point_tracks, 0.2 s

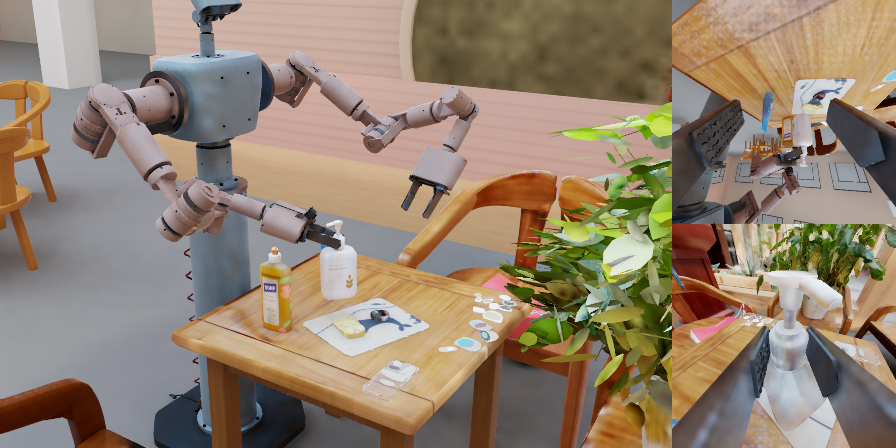R 1 42 1837, 93 35 -9, -20 31 -93, 32. L 230 -42 2069, -48 87 -7, 59 27 -76, 82. Camera 888, 0 -94 -34
0: (292.6, 224.1, 1.848)
1: (338.5, 237.3, 1.861)
2: (334.4, 244.1, 1.813)
10: (436.4, 172.8, 2.077)
11: (428.7, 213.9, 2.031)
12: (404.6, 204.8, 2.108)

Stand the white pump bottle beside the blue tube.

0: (277.7, 224.3, 1.893)
1: (321.9, 238.5, 1.899)
2: (318.8, 243.2, 1.867)
10: (436.3, 172.9, 2.077)
11: (428.6, 214.0, 2.031)
12: (404.4, 204.9, 2.108)
